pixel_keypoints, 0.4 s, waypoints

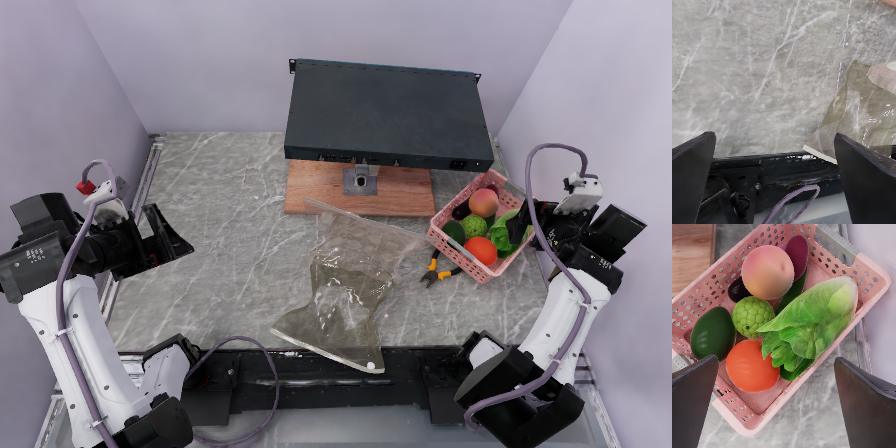R 423 -2 758, 1 -52 86, 100 7 2, 87. L -315 55 654, 24 -18 95, 90 -32 -29, 88. Camera 855, 2 -52 -86

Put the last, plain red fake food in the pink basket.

R724547493669492491722496489 L279573500356530499310557501
